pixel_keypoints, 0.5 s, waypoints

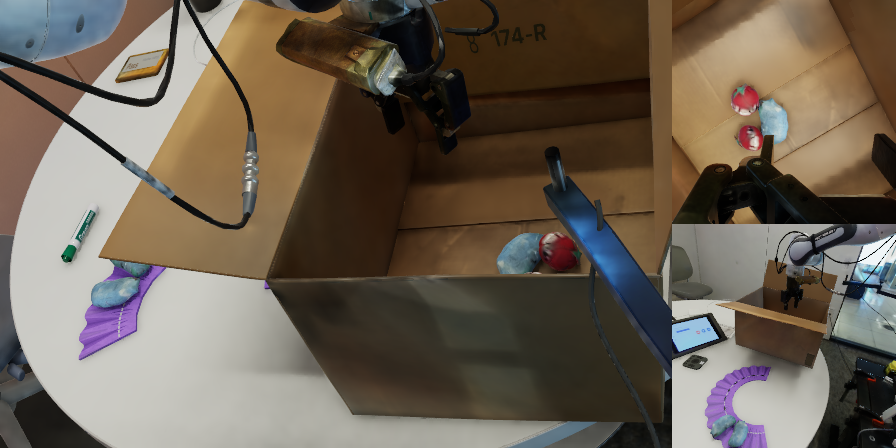R 93 -94 959, 26 71 65, -66 -36 66, 75. Camera 871, -36 -64 -67

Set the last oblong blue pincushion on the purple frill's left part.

R646388604695522599636484591
